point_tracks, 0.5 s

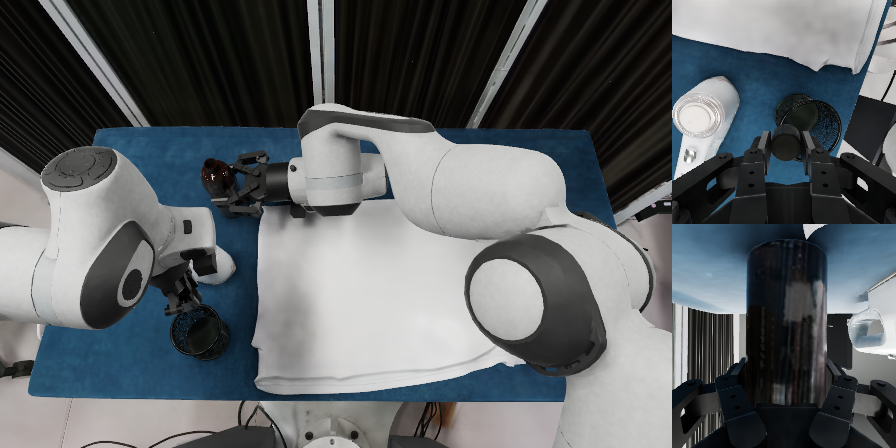R -230 -76 850, -97 4 24, -5 93 -37, 60. L -241 111 694, 3 51 86, 24 83 -50, 26. Camera 857, 0 -37 -93
0: (277.8, 182.1, 0.822)
1: (224.7, 168.6, 0.865)
2: (218.8, 204.3, 0.835)
10: (161.3, 259.7, 0.591)
11: (190.1, 304.7, 0.682)
12: (188.4, 279.1, 0.705)

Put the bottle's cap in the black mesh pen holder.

0: (278.9, 183.7, 0.826)
1: (227.6, 164.6, 0.875)
2: (219.4, 211.1, 0.836)
10: (161.1, 295.5, 0.596)
11: (185.4, 327.0, 0.695)
12: (187.5, 315.1, 0.705)
